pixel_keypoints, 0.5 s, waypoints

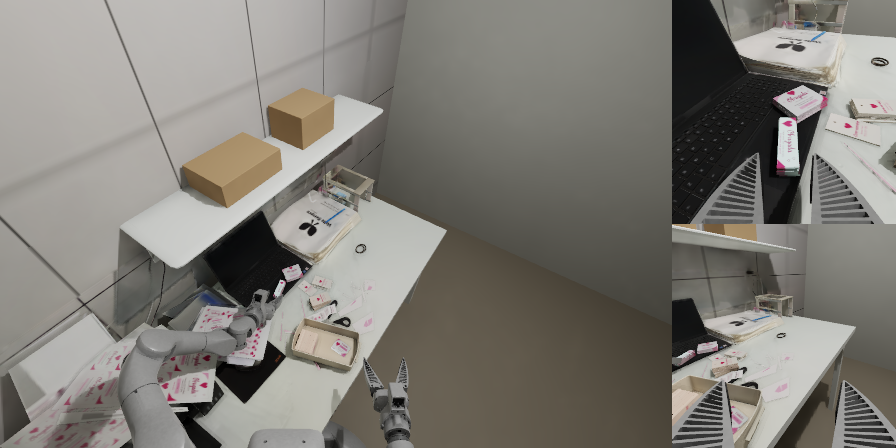R 159 457 1063, -2 -45 90, 100 3 3, 119. L -276 321 1434, 19 -19 96, 97 21 -15, 55. Camera 1311, 3 -70 -72

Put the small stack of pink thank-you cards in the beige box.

L430626511446611511434606509
